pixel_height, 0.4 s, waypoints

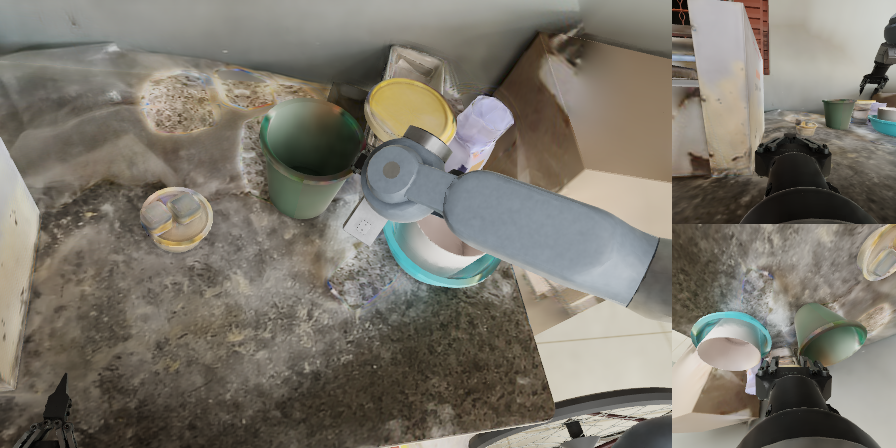R 236 642 499, 17 77 62, -90 -14 42, 48. L -188 738 147, -5 10 99, 100 0 5, 0. Camera 857, 21 84 50, 97 -25 0

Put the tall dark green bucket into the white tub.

R361166216501493500501 L065380119500500500501
